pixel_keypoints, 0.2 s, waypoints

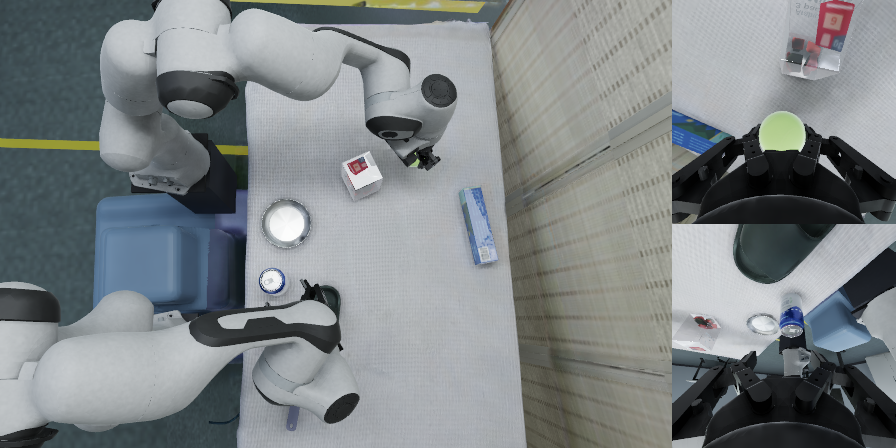R -111 157 1032, -37 -45 81, -83 55 -8, 85. L 198 -179 1184, 2 22 98, -59 -79 18, 59. Camera 1243, -1 -19 -98

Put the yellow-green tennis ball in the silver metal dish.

R466661499467593500431630498 L552371430541390434551409441
